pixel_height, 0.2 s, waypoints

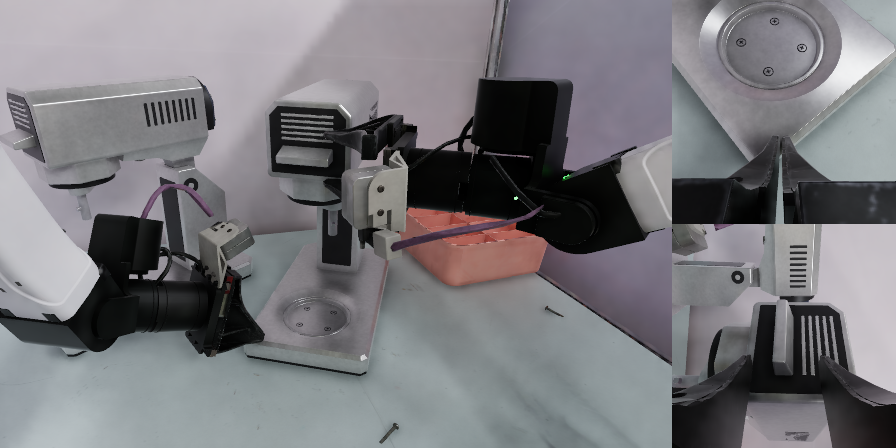R -1 115 455, -94 2 33, -3 -100 -3, 50. L -99 350 469, 75 35 57, 62 -5 -78, 0. Camera 399, 1 38 92, 100 -2 0

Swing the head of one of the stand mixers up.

R321157287501498502501 L251351025491498503500
